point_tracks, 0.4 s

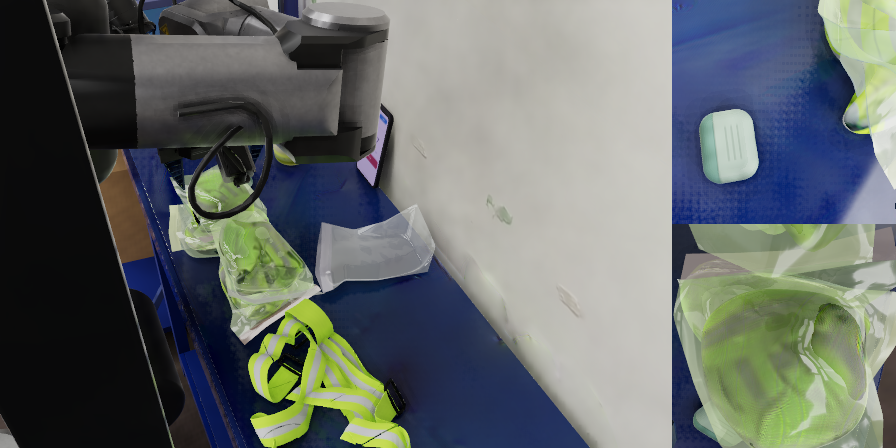R -180 -78 1041, -11 59 80, -89 29 -34, 101. L -253 -164 1168, 53 80 29, -51 57 -64, 100. Camera 789, 0 -75 -66
0: (213.4, 114.7, 0.945)
1: (253.7, 161.5, 1.062)
2: (177.0, 183.0, 1.021)
10: (142.1, 65.0, 1.133)
11: (161.7, 144.4, 1.129)
12: (208.1, 110.0, 1.206)

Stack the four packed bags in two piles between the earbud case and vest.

0: (214.1, 107.8, 0.933)
1: (254.9, 155.9, 1.050)
2: (177.1, 177.6, 1.009)
10: (142.0, 65.2, 1.133)
11: (161.4, 144.7, 1.129)
12: (208.1, 110.0, 1.207)
